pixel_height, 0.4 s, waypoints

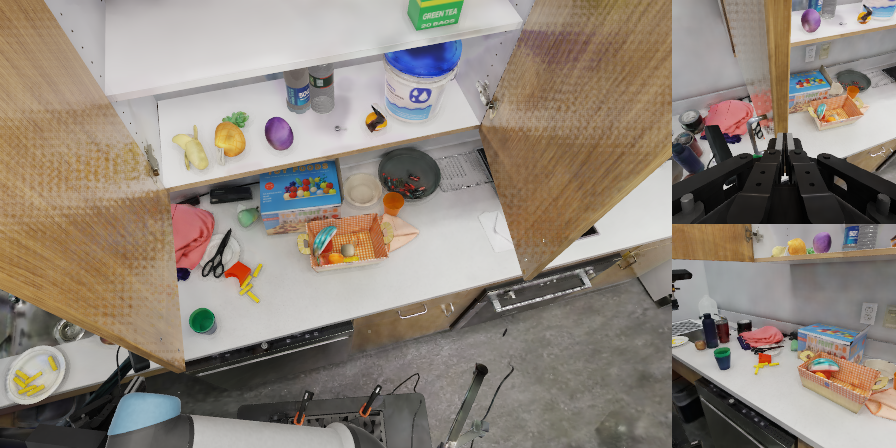R -328 733 86, 9 57 81, 99 0 -10, 1. Camera 1431, 0 88 47, 100 0 0

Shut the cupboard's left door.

R122356695500500500499
